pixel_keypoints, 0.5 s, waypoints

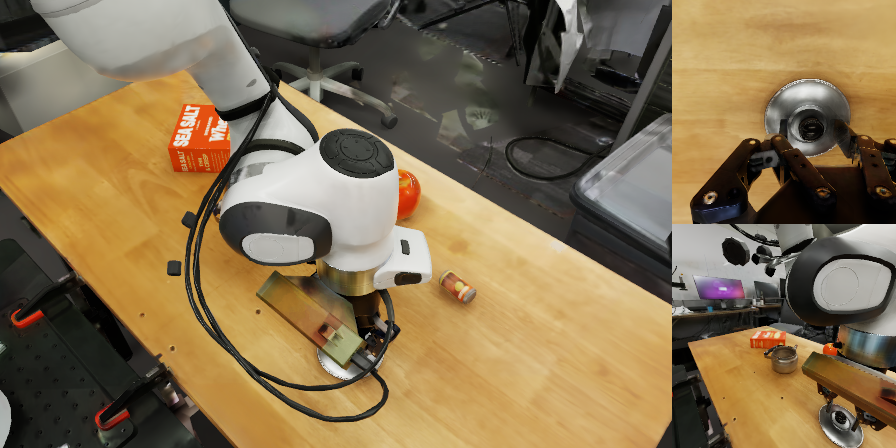R 20 160 762, 0 68 74, -73 -50 46, 47. Camera 701, 0 -68 -74

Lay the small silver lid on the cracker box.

R516597500519679515509667486
